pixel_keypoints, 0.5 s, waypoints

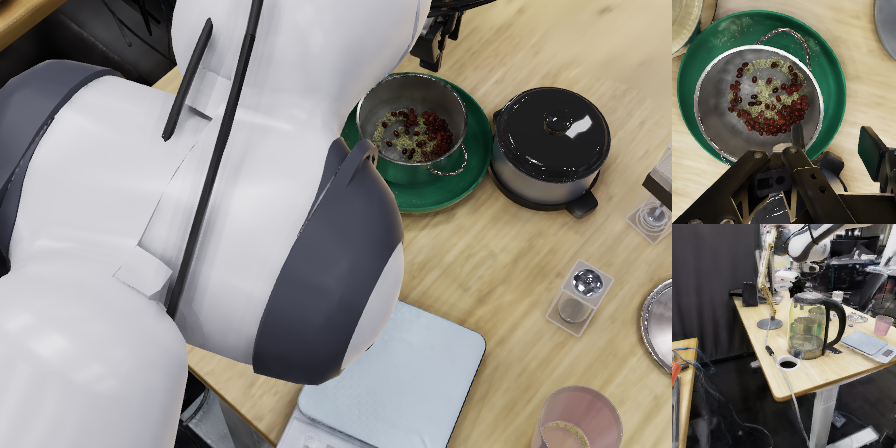R 110 -190 1011, 0 48 88, 45 -78 42, 45. Camera 921, 0 -47 -88

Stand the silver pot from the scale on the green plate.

R615125498590262499614203497
